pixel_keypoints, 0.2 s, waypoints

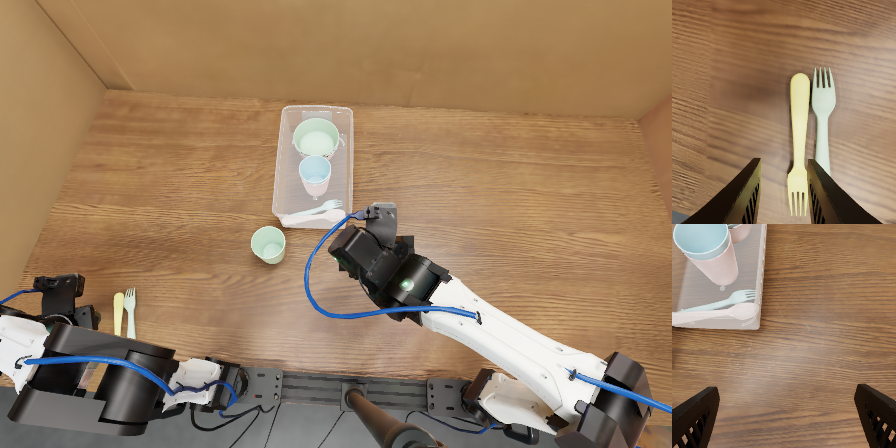R 70 36 719, -2 -30 95, 100 -1 2, 89. L -500 194 741, -12 7 99, 98 -15 13, 29. Camera 862, 1 -38 -92

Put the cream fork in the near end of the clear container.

R544564500507528500565527500 L223667514273642511250648514
